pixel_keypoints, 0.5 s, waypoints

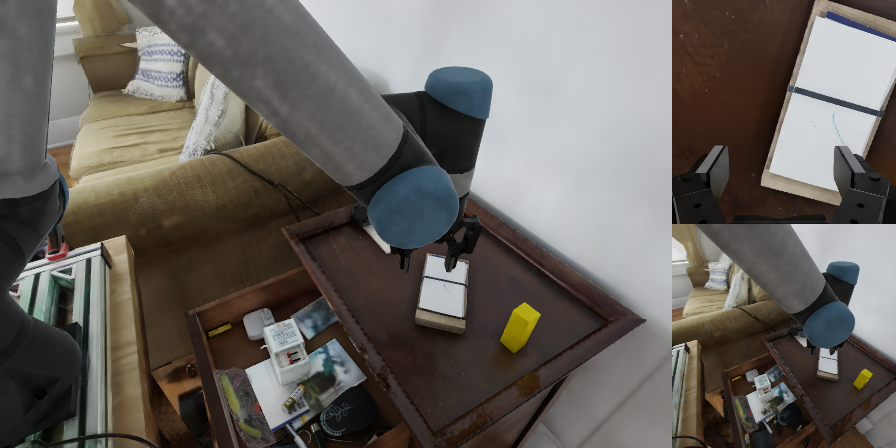R 151 65 606, 3 77 63, 100 -1 -3, 62. Camera 532, -3 -77 -63

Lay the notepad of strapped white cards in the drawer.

R621503571579573580640591544
